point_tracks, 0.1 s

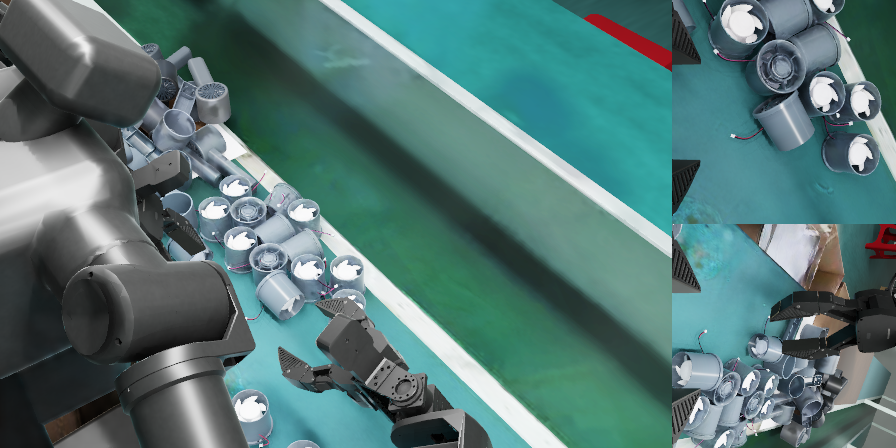R -43 144 1227, -58 -22 79, 63 -74 25, 73. L -207 70 1365, 48 52 70, 12 76 -64, 73. Camera 1137, 0 -69 -72
0: (356.9, 361.3, 1.132)
1: (281.7, 358.1, 1.215)
2: (325.7, 305.0, 1.238)
10: (147.5, 229.2, 1.281)
11: (198.4, 295.9, 1.335)
12: (197.3, 246.7, 1.395)

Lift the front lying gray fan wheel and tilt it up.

0: (351.1, 350.4, 1.146)
1: (278.5, 339.2, 1.231)
2: (324.9, 288.5, 1.248)
10: (141.9, 223.4, 1.293)
11: (196.5, 284.2, 1.355)
12: (185.8, 236.8, 1.413)
